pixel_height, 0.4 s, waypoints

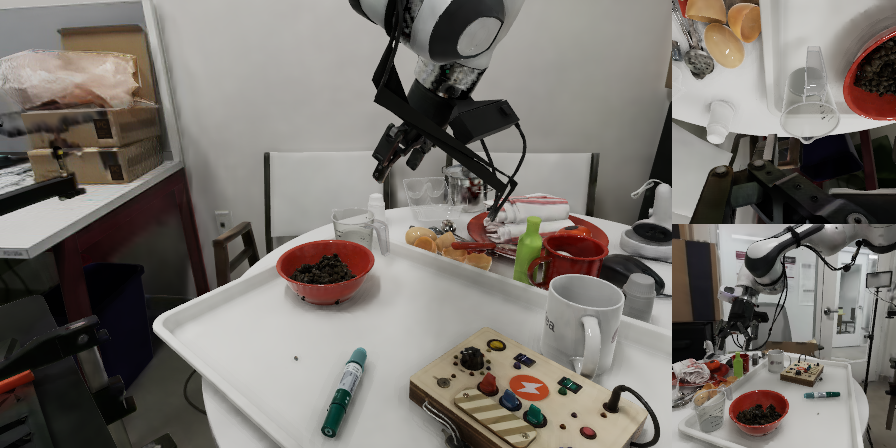R 84 215 705, -36 87 34, -70 -1 -72, 83. Camera 405, -2 39 92, 100 5 0

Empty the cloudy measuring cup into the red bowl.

R395173191500499500501
